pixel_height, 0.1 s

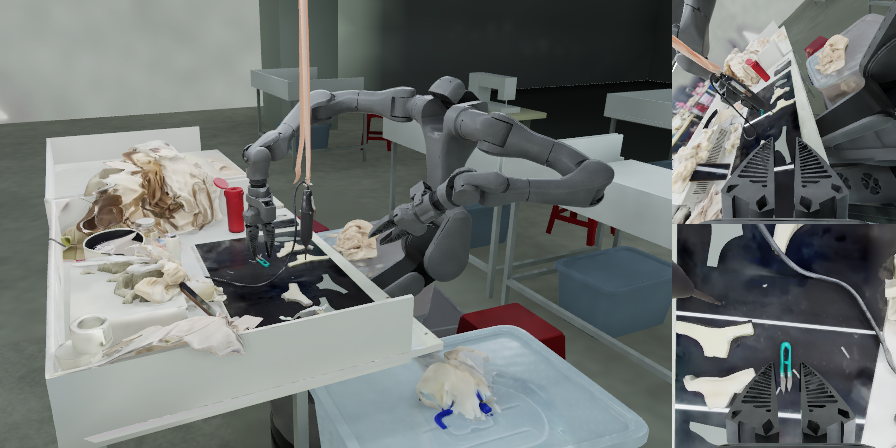R -248 773 1818, 0 100 -1, -87 0 -49, 45. L 123 634 1621, -63 61 48, 77 57 28, 37. Camera 803, 0 34 94, 100 0 0

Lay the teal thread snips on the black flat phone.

R262257021501500500501 L378237169500500500503
